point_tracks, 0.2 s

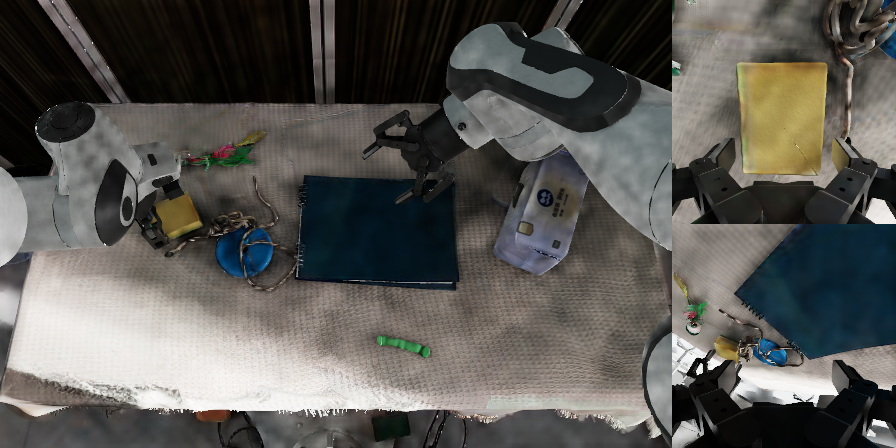R 80 -79 796, -69 46 56, 60 80 9, 85. L -334 -6 878, -2 37 93, 45 84 -32, 85. Camera 851, 1 -37 -93
0: (441.4, 137.5, 0.728)
1: (364.9, 152.2, 0.791)
2: (401.7, 202.3, 0.800)
10: (131.6, 193.6, 0.767)
11: (165.8, 245.0, 0.861)
12: (147.5, 197.9, 0.895)

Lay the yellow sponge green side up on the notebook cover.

0: (441.3, 137.6, 0.728)
1: (364.8, 152.4, 0.791)
2: (401.6, 202.3, 0.800)
10: (132.9, 194.3, 0.771)
11: (166.9, 245.4, 0.866)
12: (148.5, 198.5, 0.900)
